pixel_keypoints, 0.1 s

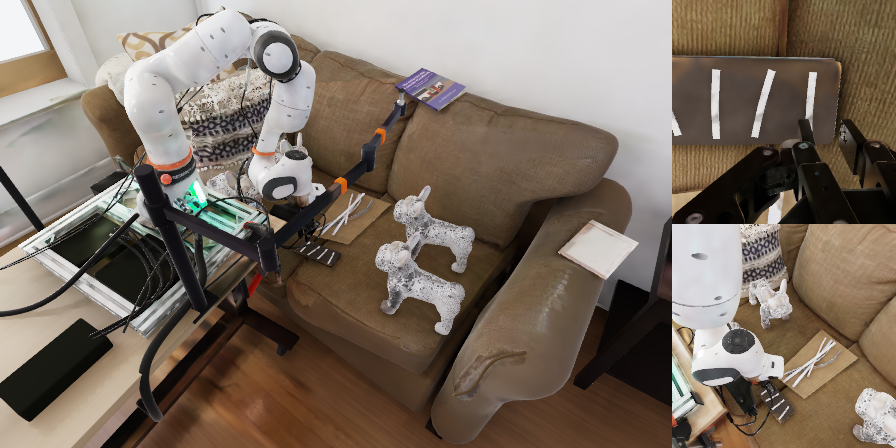R -115 45 1459, 1 75 67, -87 -32 37, 25. Camera 1138, 0 -70 -71

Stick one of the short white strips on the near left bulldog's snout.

R466485504473526502465522501
